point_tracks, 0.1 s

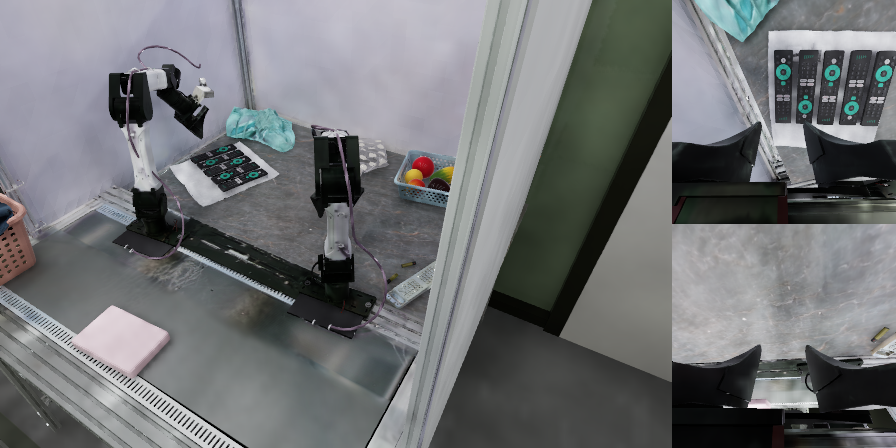R -10 -23 1305, 10 68 73, 81 37 -45, 69. L -507 -340 1622, 42 37 83, 63 53 -56, 70. Camera 902, 0 -77 -64
0: (327.9, 185.5, 1.218)
1: (320.5, 210.6, 1.325)
2: (345.0, 221.6, 1.285)
10: (172.1, 110.7, 1.523)
11: (201.9, 135.2, 1.596)
12: (190.5, 125.0, 1.647)

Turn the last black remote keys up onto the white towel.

0: (327.9, 185.6, 1.218)
1: (320.3, 210.6, 1.325)
2: (345.2, 221.7, 1.285)
10: (166.9, 104.4, 1.487)
11: (197.1, 131.0, 1.555)
12: (186.2, 121.7, 1.610)
